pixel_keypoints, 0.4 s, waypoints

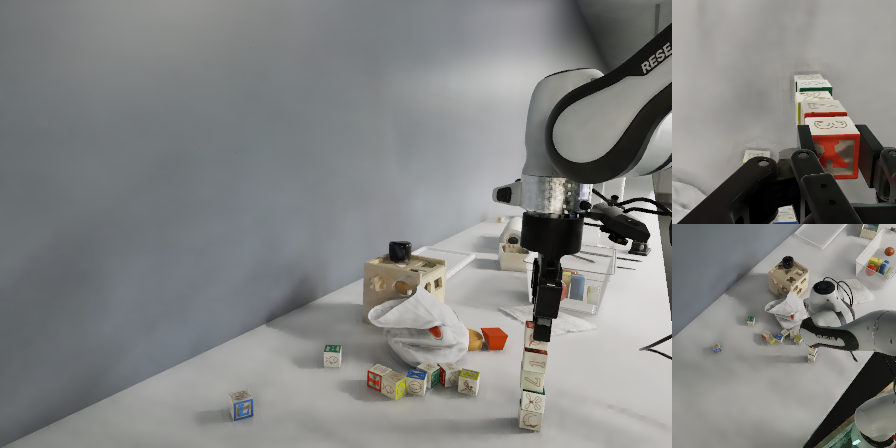R 293 148 636, -2 98 19, -36 17 -92, 30. Camera 413, 2 -98 -19

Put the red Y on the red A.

R712537501702654480704662523
